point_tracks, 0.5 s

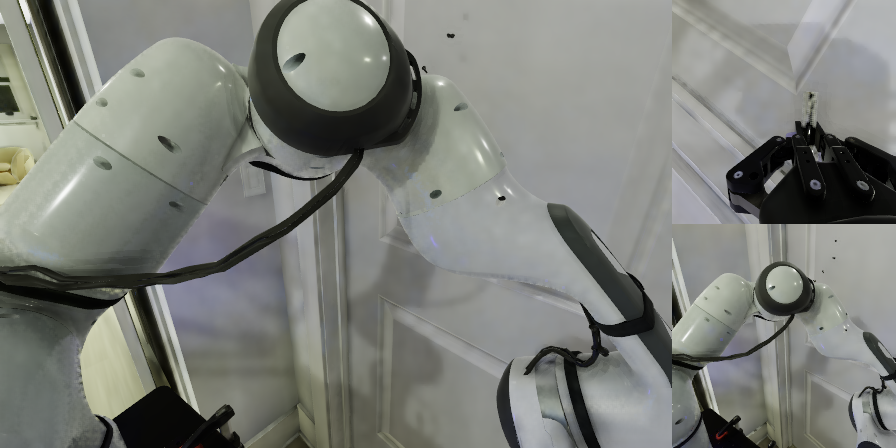R 437 305 505, 69 12 72, -10 -96 25, 19. Camera 738, -3 -92 -40
0: (604.7, 444.6, 0.419)
1: (615.0, 429.5, 0.500)
2: (607.2, 402.4, 0.510)

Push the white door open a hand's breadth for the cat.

0: (621.8, 389.1, 0.462)
1: (624.9, 378.3, 0.547)
2: (627.9, 367.0, 0.546)
